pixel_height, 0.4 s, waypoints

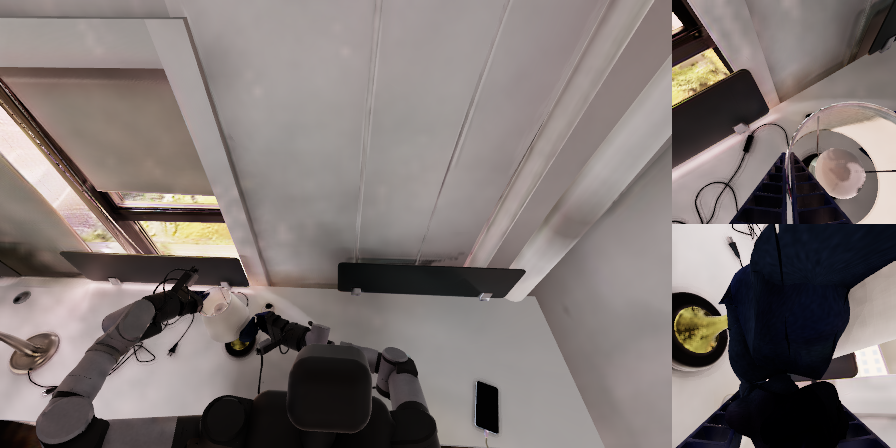R -300 1098 496, -88 31 37, -14 -90 42, 54. L -455 928 522, 33 66 67, 84 11 -52, 6. Camera 1293, 0 73 68, 100 0 0

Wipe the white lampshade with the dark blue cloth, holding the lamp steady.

R258322192500499501461 L208294363499501500494
